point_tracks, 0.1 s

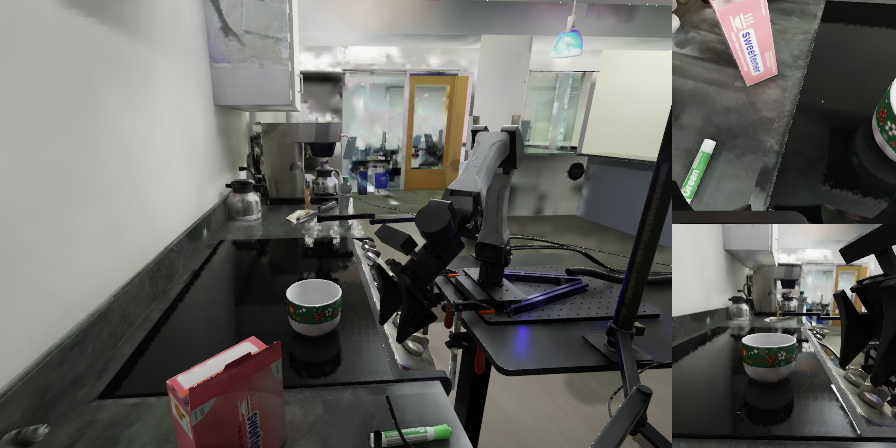R 104 190 603, -71 70 -11, -34 -20 92, 62. Camera 441, 0 -96 -29
0: (437.5, 280.8, 0.616)
1: (405.2, 340.0, 0.565)
2: (382.6, 317.9, 0.641)

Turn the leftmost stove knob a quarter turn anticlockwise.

0: (452.7, 269.4, 0.633)
1: (422.8, 328.8, 0.599)
2: (404.3, 307.8, 0.678)
